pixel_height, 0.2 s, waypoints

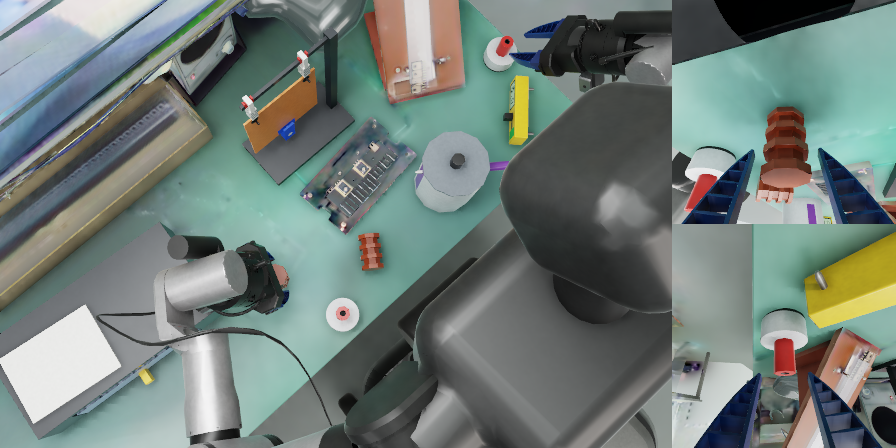R 353 1109 565, -52 76 39, -60 0 -80, 46. L -105 1149 131, 31 94 15, -43 0 90, 62. Camera 1202, 0 98 19, 100 0 0

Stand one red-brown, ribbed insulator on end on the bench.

R522044093500500500501 L280275051500500500496
